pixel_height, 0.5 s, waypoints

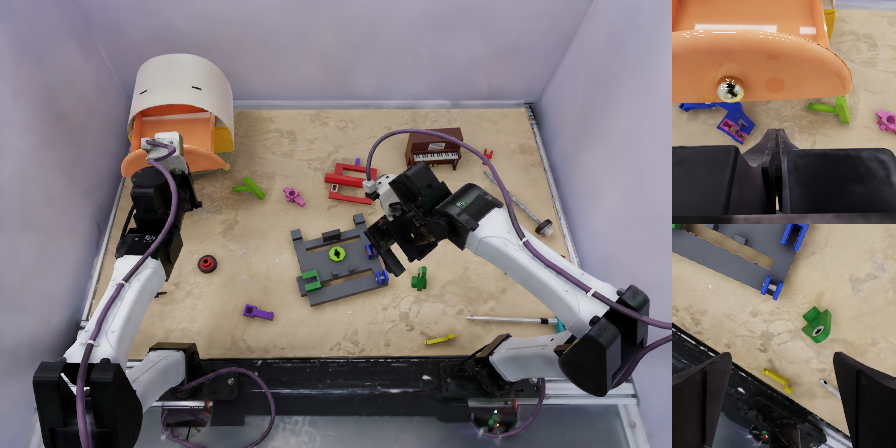R 136 786 376, -27 91 30, 75 1 66, 84. L -304 754 520, -10 35 93, 99 0 11, 0. Camera 966, 0 87 49, 100 0 0

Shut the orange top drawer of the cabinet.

R404252180500500500499 L185176214500499500500
